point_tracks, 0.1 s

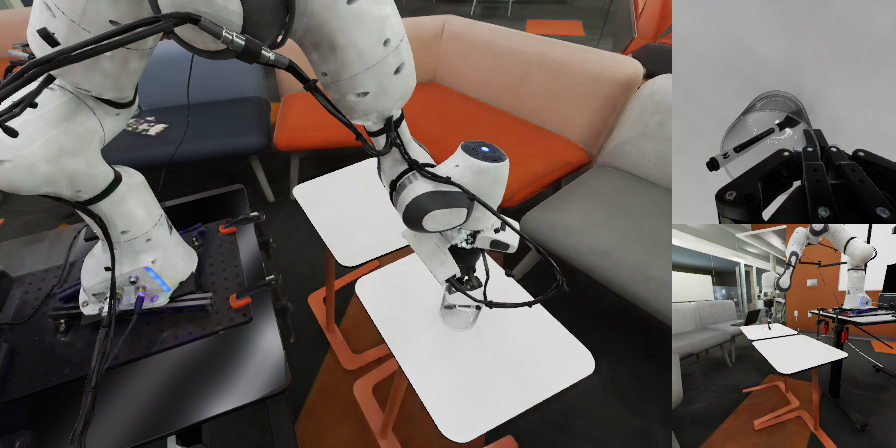R 254 139 751, 8 74 67, -35 -61 71, 5. Camera 703, -7 -71 -70
0: (460.9, 249.7, 0.670)
1: (455.3, 291.5, 0.742)
2: (448.5, 283.2, 0.759)

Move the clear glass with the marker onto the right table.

0: (460.9, 250.0, 0.669)
1: (454.9, 291.6, 0.741)
2: (448.7, 283.9, 0.757)
